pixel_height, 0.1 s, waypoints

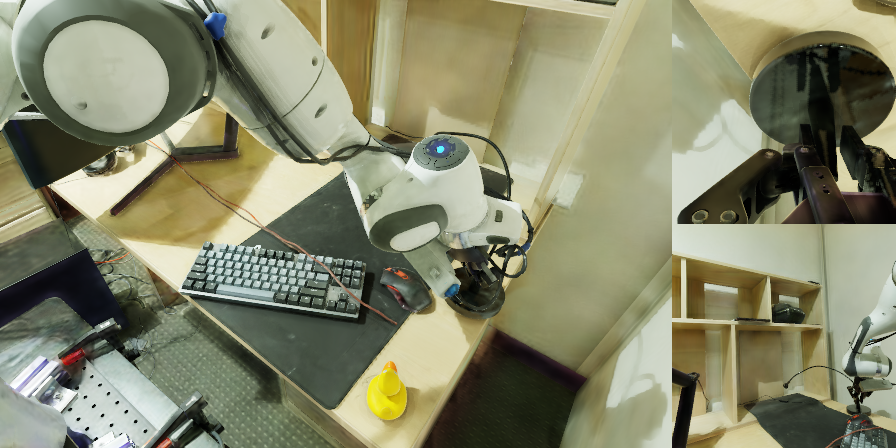R 276 569 503, 40 90 17, -38 0 92, 26. Camera 630, 1 66 75, 100 -1 0

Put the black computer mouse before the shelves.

R476275063499500500541
